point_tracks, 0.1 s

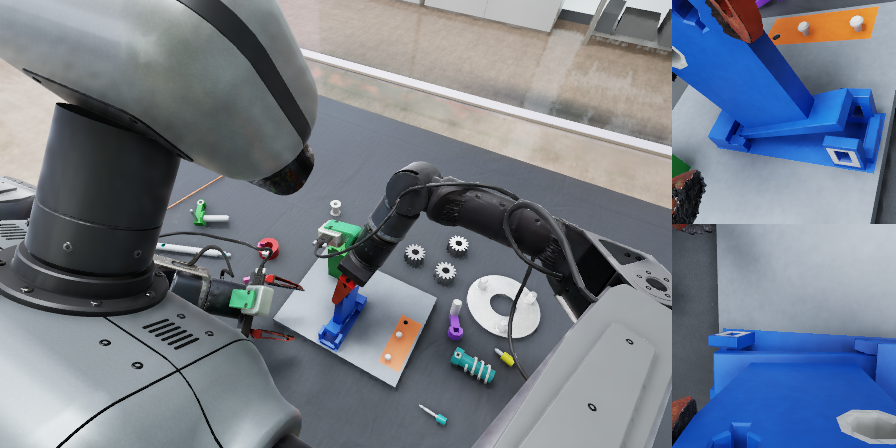R 25 107 689, -39 68 62, 48 -42 77, 71. L -76 151 681, 90 28 33, -17 93 -31, 76. Camera 696, 0 -66 -76
0: (381.8, 239.8, 0.614)
1: (337.6, 300.3, 0.654)
2: (361.5, 271.9, 0.723)
10: (222.0, 296.7, 0.641)
11: (285.6, 340.6, 0.666)
12: (297.3, 284.6, 0.696)

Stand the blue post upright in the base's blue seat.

0: (377.7, 249.2, 0.605)
1: (342.7, 299.4, 0.671)
2: (356.3, 281.2, 0.706)
10: (222.0, 296.7, 0.641)
11: (285.6, 340.5, 0.666)
12: (297.3, 284.6, 0.696)
